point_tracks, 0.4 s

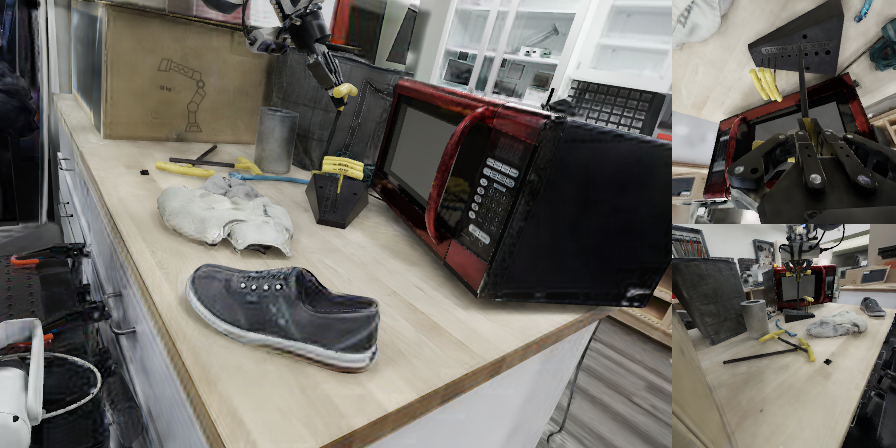R 7 -246 821, 42 89 19, 27 -32 91, 13. Camera 303, 18 -91 -37
0: (313.8, 42.5, 0.798)
1: (337.4, 101.3, 0.806)
2: (341.8, 100.5, 0.836)

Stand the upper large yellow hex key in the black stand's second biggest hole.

0: (313.9, 49.2, 0.812)
1: (345.6, 102.7, 0.826)
2: (347.6, 101.8, 0.844)
